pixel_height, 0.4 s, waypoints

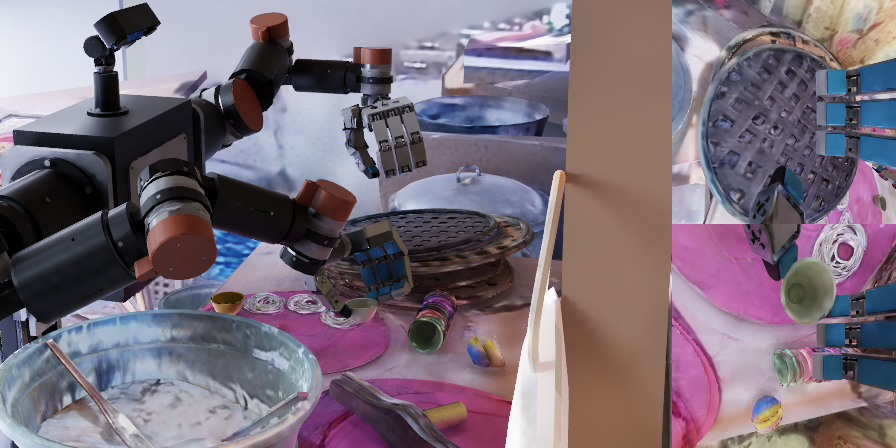R 42 748 1796, 26 95 -19, -79 9 -61, 33, tips -99 -60 139, -104 -118 139, -71 -124 130, -41 -132 121. L 98 630 2218, 21 96 -17, 55 -26 -79, 30, tips -101 66 135, -94 108 131, -68 124 129, -40 134 122. Camera 825, 0 32 95, 100 0 0

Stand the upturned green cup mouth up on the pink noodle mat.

R360306077500500500498t500499499i500499500m500499500 L378178178499507468502t500500500i500499500m500500500r500500500
